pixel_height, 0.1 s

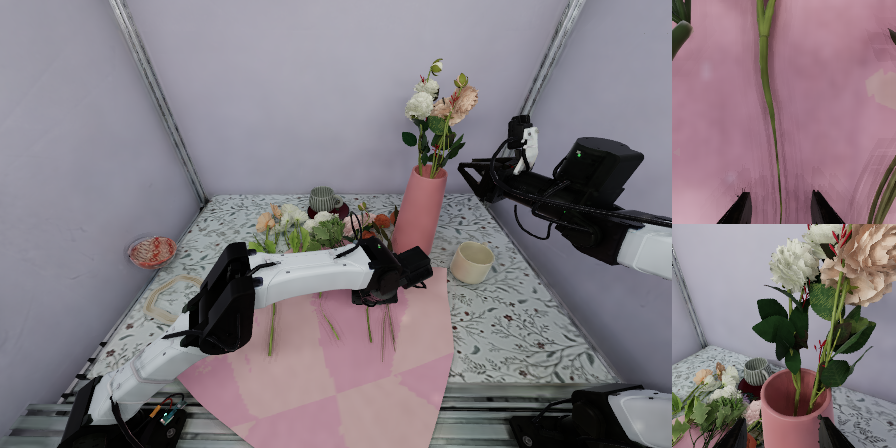R 279 243 473, -53 3 85, 85 9 53, 44. L 77 546 377, -3 86 50, 100 2 2, 36. Camera 579, -1 64 77, 100 1 0

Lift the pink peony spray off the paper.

R476163349509495497501 L368293021499501500499
